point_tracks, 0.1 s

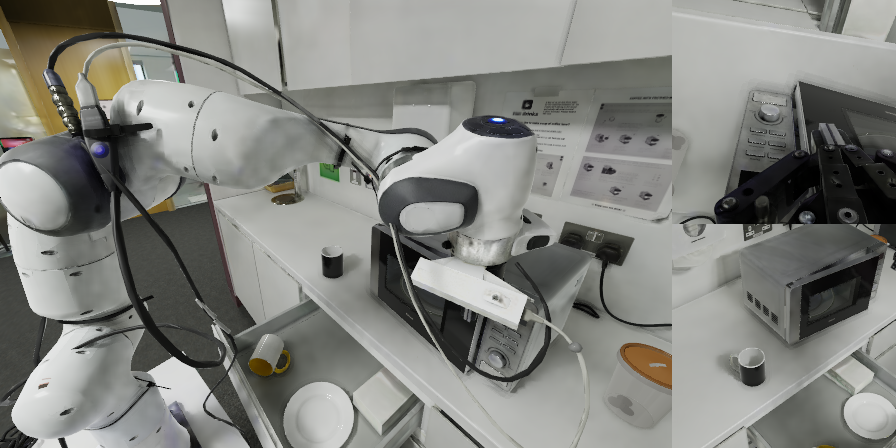R 241 160 492, 21 78 59, -74 -26 61, 0. Camera 593, -3 -91 -42
0: (475.7, 267.2, 0.422)
1: (475.6, 315.7, 0.486)
2: (463.8, 310.5, 0.498)

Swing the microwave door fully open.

0: (479.2, 223.6, 0.441)
1: (480.2, 279.4, 0.497)
2: (469.8, 274.3, 0.512)
